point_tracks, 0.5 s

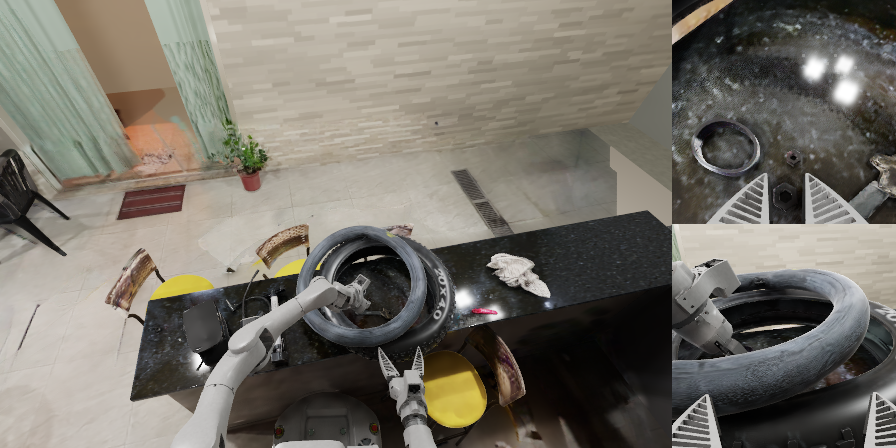R 212 426 1109, -1 -46 89, 100 -1 0, 119. L 120 322 1380, 35 26 90, 77 47 -43, 24. Camera 1269, -1 -67 -75
0: (406.1, 382.5, 1.002)
1: (378.4, 351.2, 1.109)
2: (419.6, 350.5, 1.109)
10: (356.2, 299.6, 1.272)
11: (368.9, 304.1, 1.370)
12: (360.3, 298.1, 1.389)

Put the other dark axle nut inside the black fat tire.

10: (351.7, 296.7, 1.217)
11: (365.4, 301.5, 1.316)
12: (356.2, 295.1, 1.335)
